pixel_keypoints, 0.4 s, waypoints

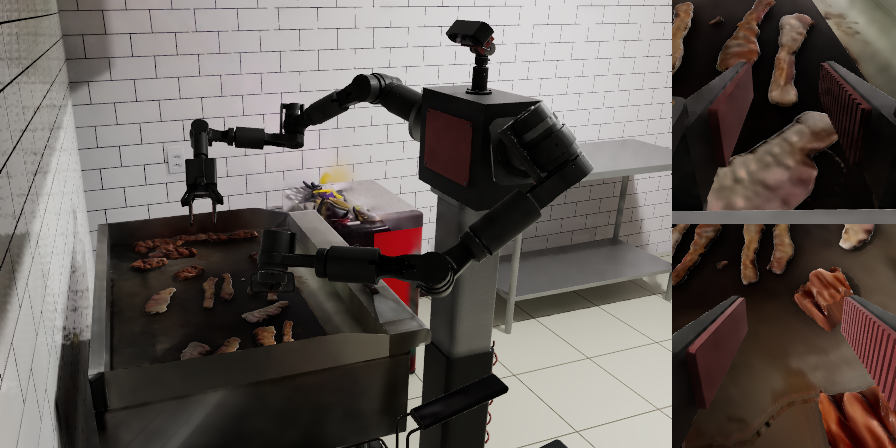R -397 -8 1868, 13 86 -49, -98 6 -16, 58. L -162 163 1600, -10 15 98, 99 -3 10, 42. Camera 756, 0 -94 -34

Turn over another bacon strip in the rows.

R367446500382495500353497499 L435591501446593501425594502
